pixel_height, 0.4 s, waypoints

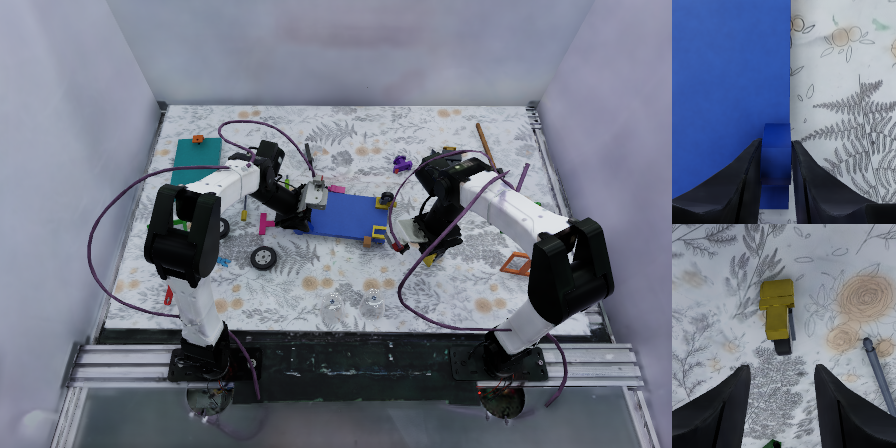R 220 849 441, -18 98 -10, -44 1 90, 36. L -77 883 514, 71 70 -9, -14 1 -99, 14. Camera 937, -1 86 50, 100 1 0

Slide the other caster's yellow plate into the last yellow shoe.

R436245083486546496501 L308225054500501501486
